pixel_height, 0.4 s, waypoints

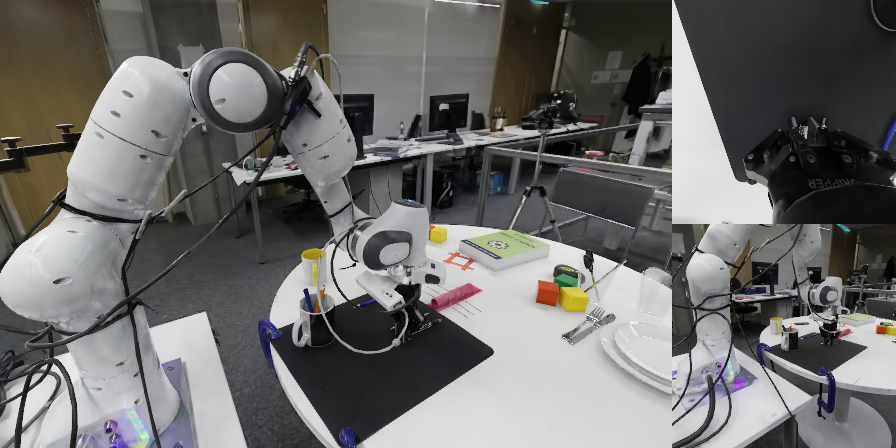R 147 563 679, 0 100 0, -46 0 89, 25. Camera 578, -1 36 93, 100 3 0

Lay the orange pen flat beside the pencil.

R404327034500500500499
